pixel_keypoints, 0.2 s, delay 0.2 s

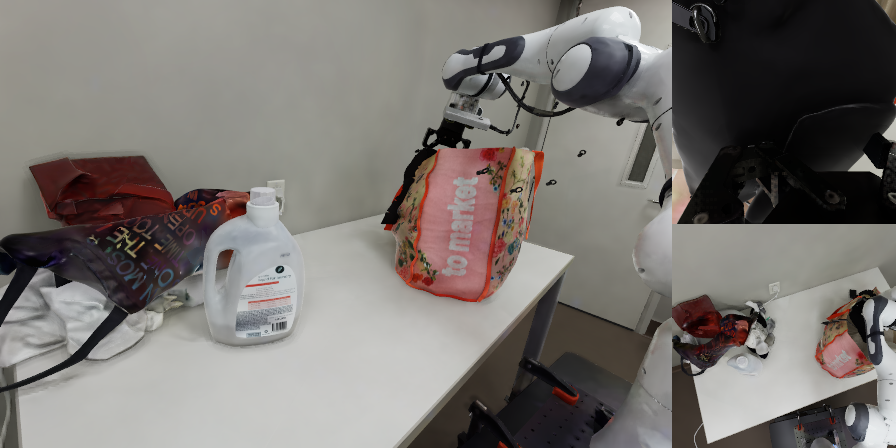R 336 -199 1079, -26 87 42, -96 -29 2, 77. Camera 440, 7 -95 -32

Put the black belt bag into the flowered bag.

R611363504608420504590414502
